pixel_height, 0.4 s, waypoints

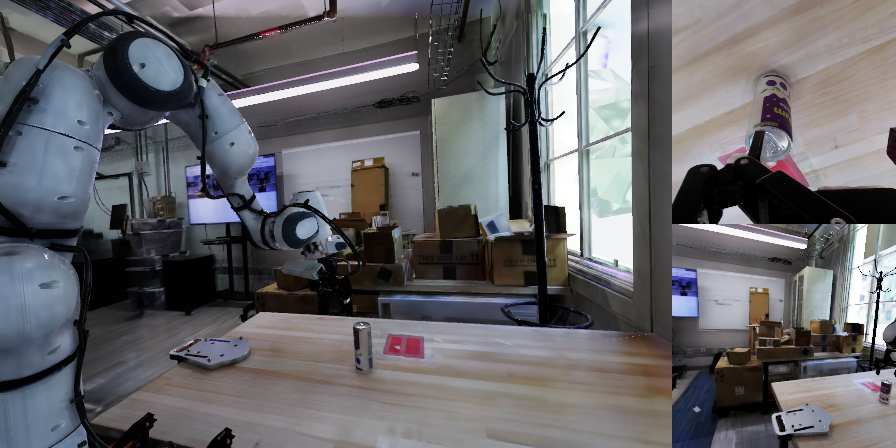R -22 277 806, 16 97 18, -74 0 67, 87. Camera 470, 0 4 100, 100 6 0

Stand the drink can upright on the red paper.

R354312179506506494500
